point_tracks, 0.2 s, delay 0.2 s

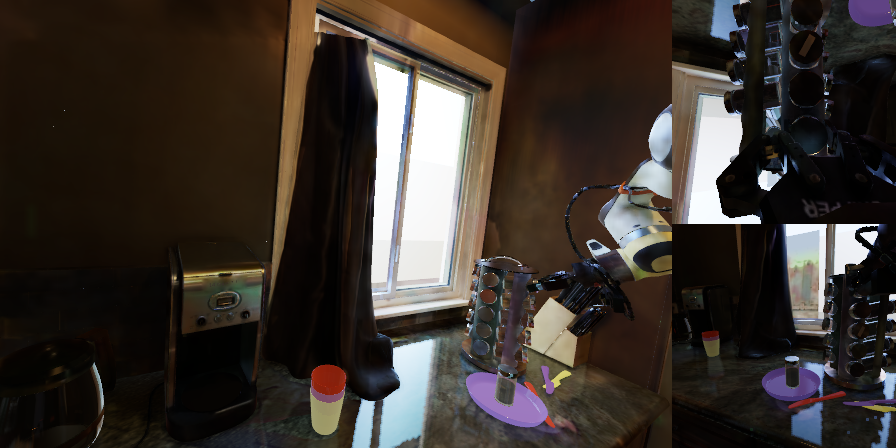R 610 195 838, -72 40 57, -62 1 -79, 46. Camera 501, 9 -99 -8
0: (579.6, 275.5, 0.769)
1: (532.5, 284.6, 0.863)
2: (531.4, 288.7, 0.812)

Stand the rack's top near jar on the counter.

0: (589.2, 280.6, 0.755)
1: (538.6, 287.3, 0.836)
2: (538.3, 288.9, 0.815)
